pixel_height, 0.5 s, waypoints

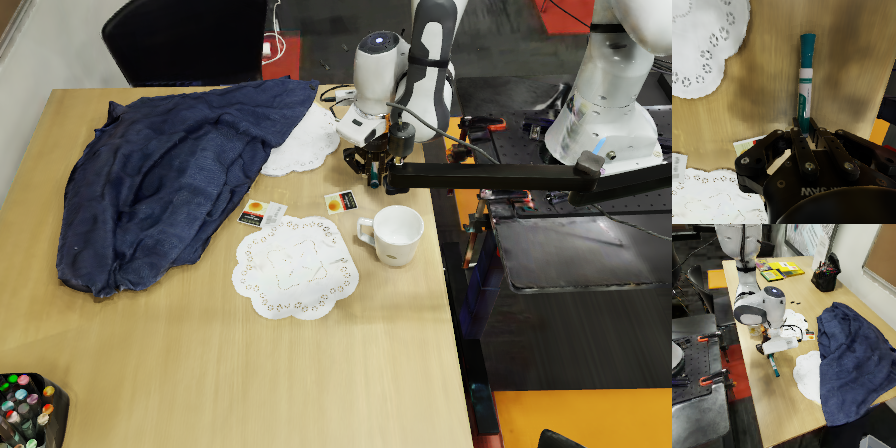R 85 936 881, 2 100 0, 100 -2 6, 19. Camera 951, 0 78 63, 100 0 0

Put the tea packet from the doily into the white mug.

R374172039500524500524
